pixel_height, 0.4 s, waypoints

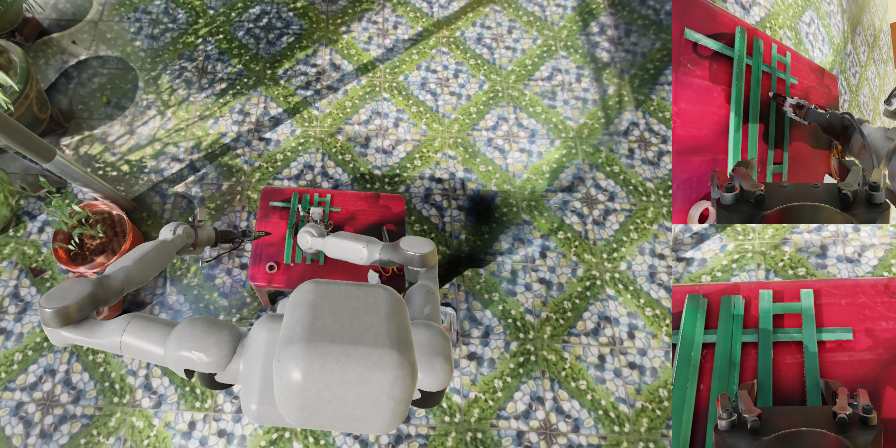R -55 1357 459, 4 87 50, 100 0 -8, 66. L -244 1200 348, 79 59 19, 61 -79 -5, 79. Camera 1378, 1 95 31, 100 -1 0

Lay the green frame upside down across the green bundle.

R320221015500500500460 L264236178500500500499
